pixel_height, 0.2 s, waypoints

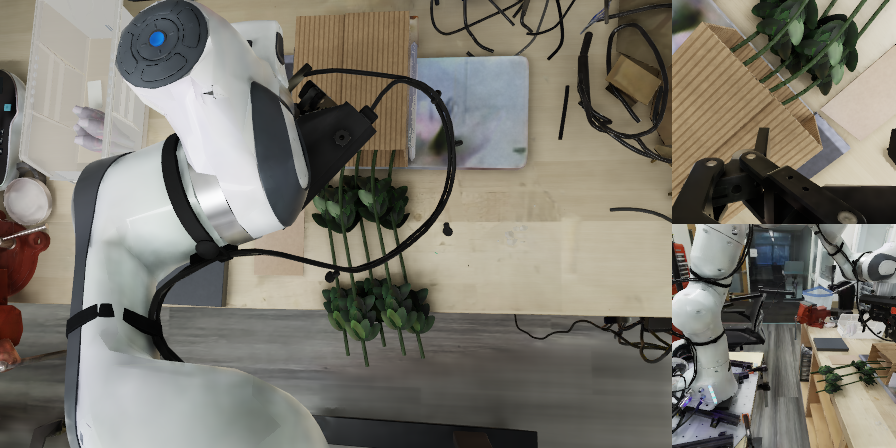R -151 681 174, 7 100 2, -71 6 -70, 86. Camera 865, -15 98 12, 99 15 0

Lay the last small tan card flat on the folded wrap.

R273200163504547504499
